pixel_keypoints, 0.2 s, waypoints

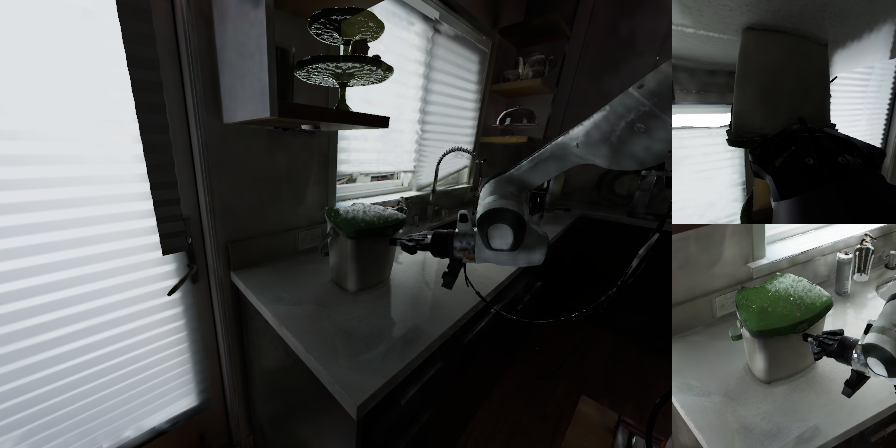R 169 52 751, -81 0 58, -56 24 -79, 0. Camera 434, 3 -96 -29

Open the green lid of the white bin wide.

R600518493558517490557519499
